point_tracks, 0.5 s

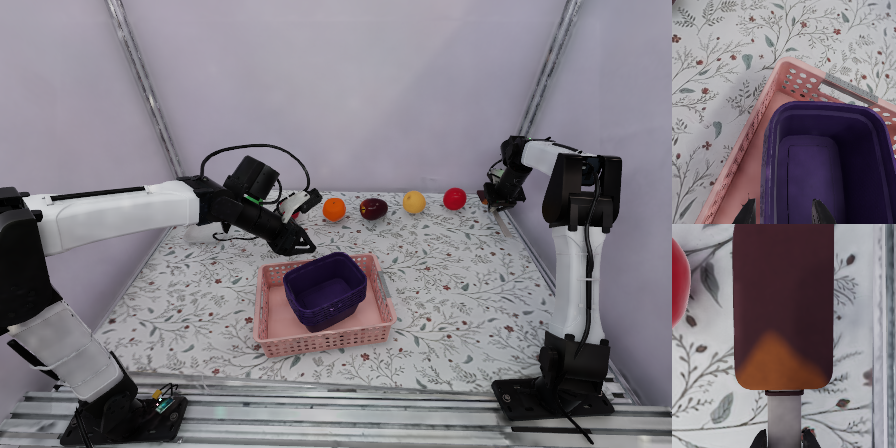R 490 -47 950, 6 54 84, 100 2 -9, 17. L -62 46 671, 68 41 61, 48 38 -79, 29. Camera 638, -2 -78 -63
0: (509.4, 183.7, 0.849)
1: (487.4, 208.9, 0.952)
2: (499.7, 209.1, 0.948)
10: (262.4, 222.7, 0.598)
11: (312.3, 249.9, 0.652)
12: (303.3, 240.3, 0.690)

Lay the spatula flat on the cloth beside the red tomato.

0: (507.7, 190.9, 0.889)
1: (485.8, 212.6, 0.994)
2: (495.8, 212.9, 0.992)
10: (262.3, 222.6, 0.598)
11: (312.2, 249.9, 0.652)
12: (303.3, 240.3, 0.690)
